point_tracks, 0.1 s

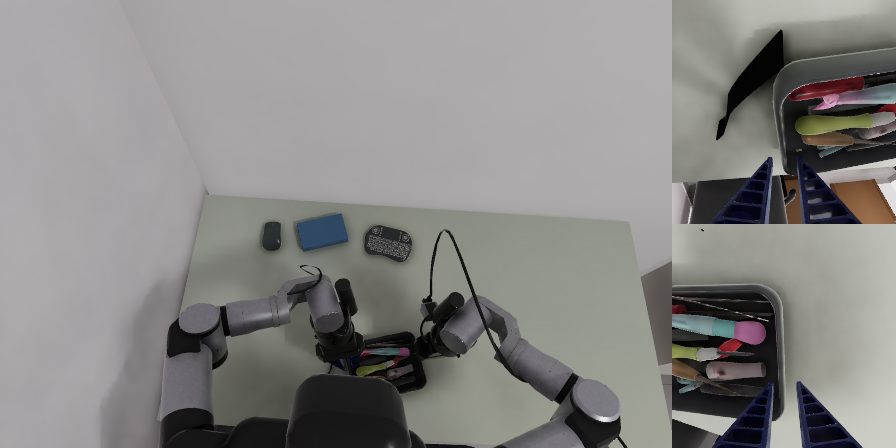R 236 344 1235, -19 43 89, 96 -10 25, 22. L 32 369 1226, 22 68 70, 97 -24 -7, 23. Camera 1336, 1 -40 -91
0: (444.1, 346.8, 1.128)
1: (418.9, 357.2, 1.229)
2: (433.6, 354.5, 1.240)
10: (338.4, 342.9, 1.142)
11: (356.4, 364.4, 1.225)
12: (340.4, 368.0, 1.228)

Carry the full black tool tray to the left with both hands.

0: (442.1, 347.6, 1.134)
1: (417.3, 357.9, 1.235)
2: (431.8, 355.2, 1.245)
10: (338.5, 344.0, 1.147)
11: (356.4, 365.4, 1.230)
12: (340.5, 368.9, 1.233)
